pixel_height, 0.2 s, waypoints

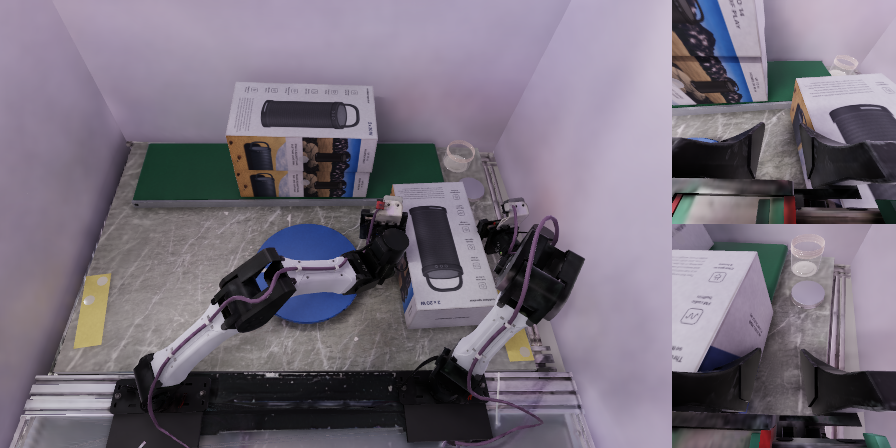R 430 901 592, -23 30 93, 97 5 23, 65. L 155 848 586, 9 11 99, 99 -6 -9, 57. Camera 956, 4 83 55, 100 -5 0

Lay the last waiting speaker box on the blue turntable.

R470230060498495506505 L390216130501503496503
